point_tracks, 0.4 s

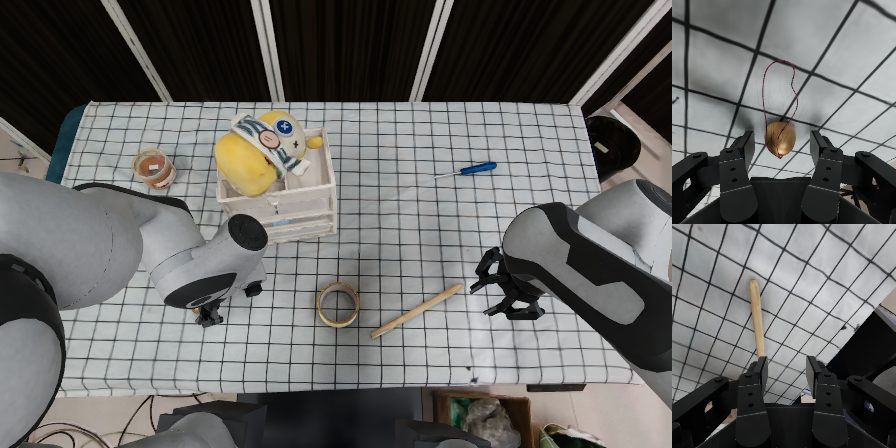R 276 137 716, -32 51 80, 48 82 -33, 35. L -298 179 840, -49 51 71, 38 86 -35, 49. Camera 870, 1 -37 -93
0: (532.9, 271.6, 0.620)
1: (476.6, 285.2, 0.725)
2: (494.8, 311.6, 0.707)
10: (213.3, 284.4, 0.755)
11: (202.5, 321.6, 0.827)
12: (194.3, 291.8, 0.852)

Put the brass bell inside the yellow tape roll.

0: (533.9, 272.7, 0.618)
1: (476.9, 286.5, 0.722)
2: (495.1, 313.0, 0.704)
10: (212.9, 284.6, 0.751)
11: (201.8, 321.5, 0.824)
12: (193.7, 291.5, 0.848)
